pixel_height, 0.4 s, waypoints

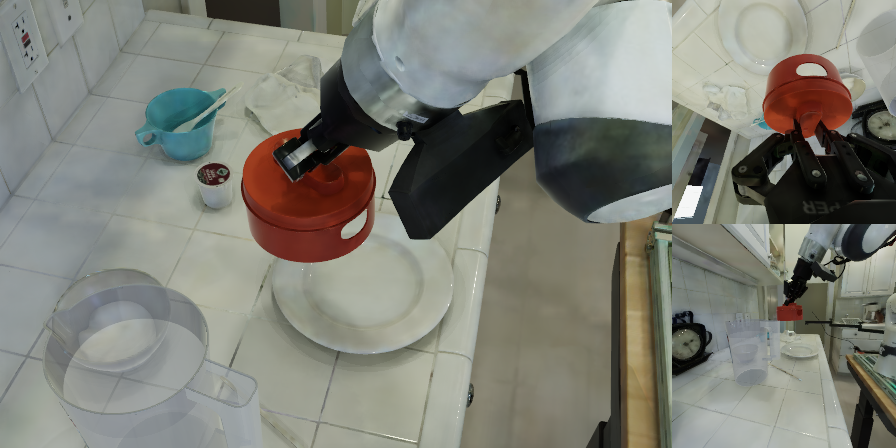R -26 464 504, -40 82 40, -69 2 -73, 26. Camera 732, 0 74 67, 100 0 0

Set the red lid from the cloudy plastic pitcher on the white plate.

R367204146501513504474
